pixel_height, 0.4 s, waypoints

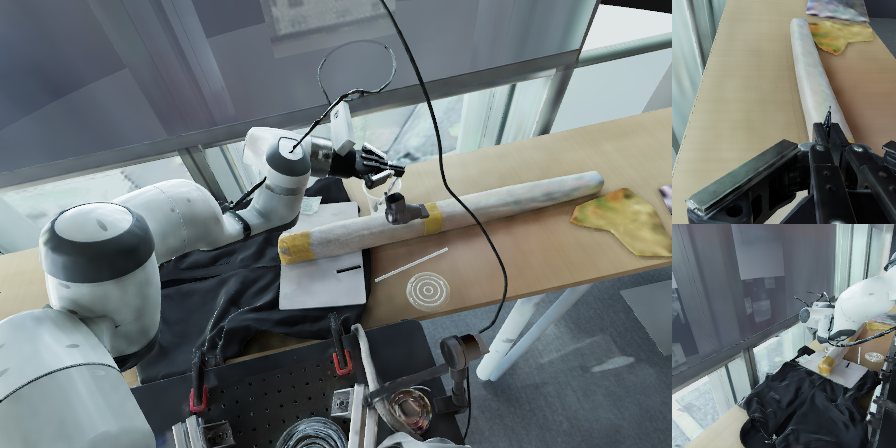R 61 666 645, 91 41 7, 10 -5 -99, 8. Camera 829, -10 79 60, 99 12 0

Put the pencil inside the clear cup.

R395177140505502499492
